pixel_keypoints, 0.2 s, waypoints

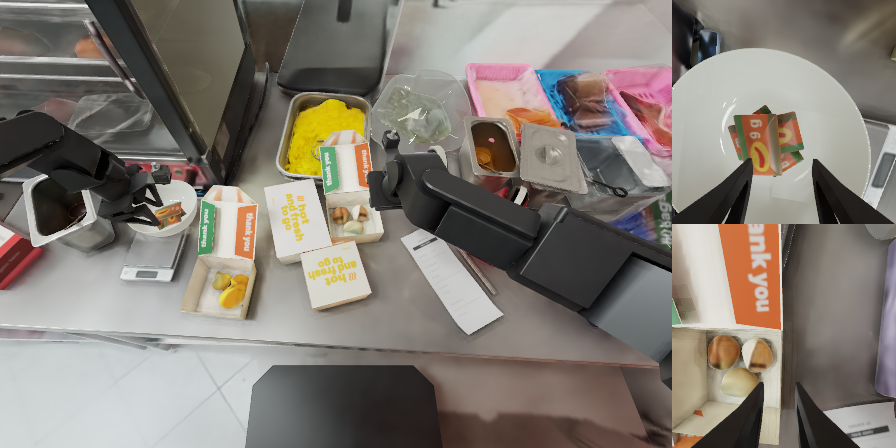R 95 -50 620, -16 17 97, 98 -7 17, 24. L -377 -23 623, 25 46 85, 17 84 -51, 45. Base. Camera 595, 0 -49 -87

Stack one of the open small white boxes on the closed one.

R564451520532476515554474516 L254418453309490464313455460 B500500500
